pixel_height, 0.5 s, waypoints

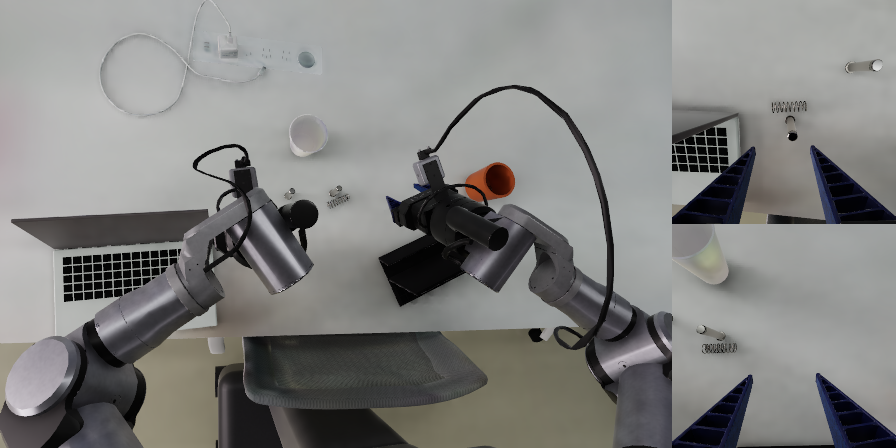R 348 812 169, -21 85 49, 90 -2 43, 65. L 43 817 76, -2 99 15, 99 -1 17, 56. Camera 912, 25 96 12, 97 -25 0

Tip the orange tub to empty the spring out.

R431189110515502507514 L248241102506502501501
